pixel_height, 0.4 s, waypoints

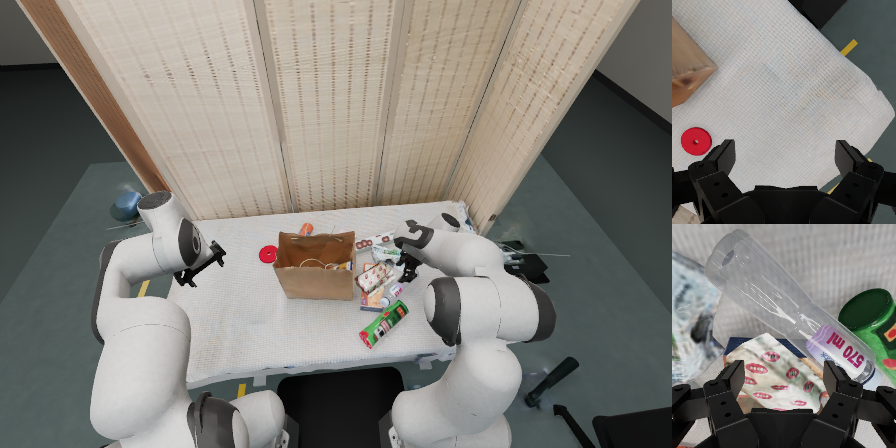R 242 1039 576, -35 94 -5, -4 -7 -100, 68. L -395 792 435, 0 100 0, -68 0 -73, 85. Camera 1165, -1 79 62, 100 1 0

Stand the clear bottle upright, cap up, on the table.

R400282136542438464499 L208274373500500500499
